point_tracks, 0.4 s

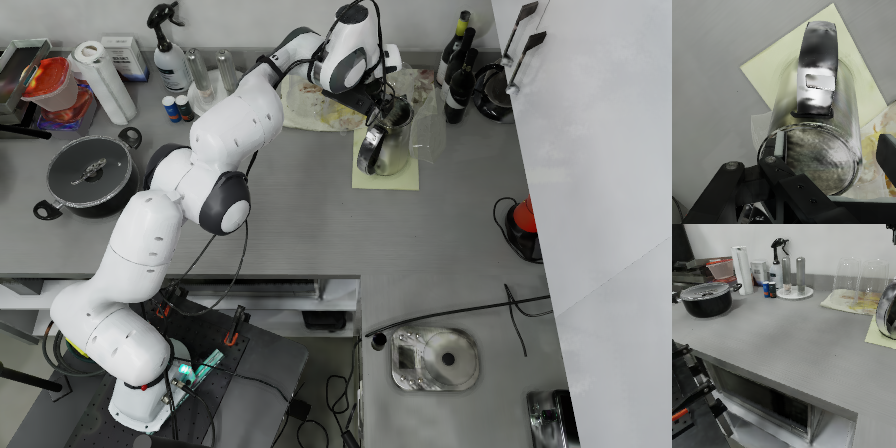R 99 -301 1327, 20 39 90, -79 -49 38, 66. Camera 1360, 0 -45 -89
0: (366.9, 81.5, 1.219)
1: (386.6, 117.2, 1.311)
2: (360.2, 104.3, 1.343)

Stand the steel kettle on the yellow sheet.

0: (365.9, 82.2, 1.217)
1: (385.7, 118.7, 1.307)
2: (359.3, 106.1, 1.341)
